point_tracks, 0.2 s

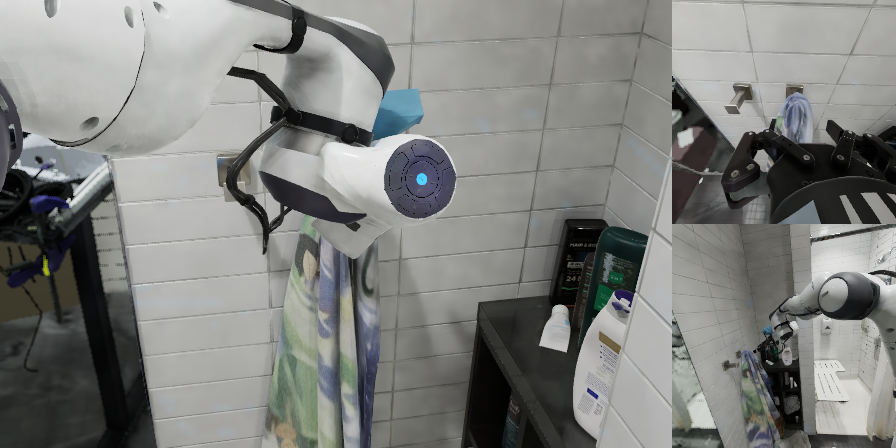R 20 -55 949, -16 -5 99, 98 -9 16, 85. Camera 860, 0 -88 -48
0: (369.6, 182.6, 0.830)
1: (312.6, 186.1, 0.940)
2: (388.5, 179.8, 0.957)

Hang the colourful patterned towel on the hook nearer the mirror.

0: (370.2, 179.2, 0.833)
1: (313.8, 182.1, 0.944)
2: (389.6, 176.7, 0.960)
